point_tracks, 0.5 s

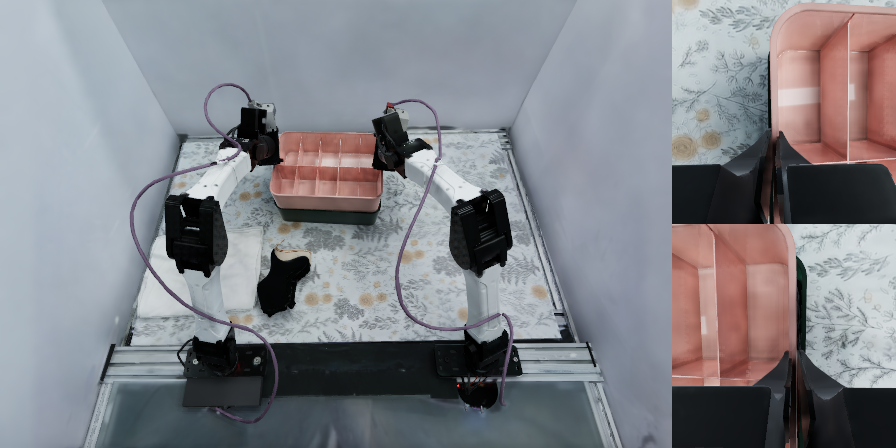R 131 -177 1054, -3 -27 96, 99 11 6, 4. L -173 -194 1072, 15 -26 95, 99 -2 -16, 3. Camera 967, -3 -51 -86
0: (388.9, 167.0, 0.938)
1: (377.8, 161.5, 1.053)
2: (385.9, 162.4, 1.054)
10: (262.2, 161.3, 0.957)
11: (280.4, 157.0, 1.070)
12: (272.6, 157.4, 1.073)

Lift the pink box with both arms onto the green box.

0: (388.2, 168.7, 0.944)
1: (379.0, 163.3, 1.060)
2: (385.9, 164.1, 1.060)
10: (262.9, 161.6, 0.965)
11: (280.8, 157.5, 1.077)
12: (274.2, 157.7, 1.081)
